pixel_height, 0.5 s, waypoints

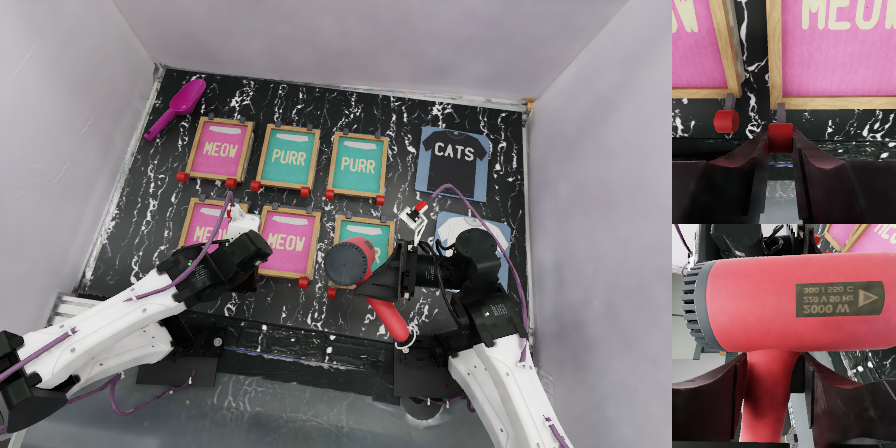R 55 605 78, -98 18 13, 21 94 28, 54. L -192 759 116, 3 94 35, 99 1 -12, 20. Camera 856, 1 95 30, 100 -1 0

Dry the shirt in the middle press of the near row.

R368281270503500500481 L250281072505500498497
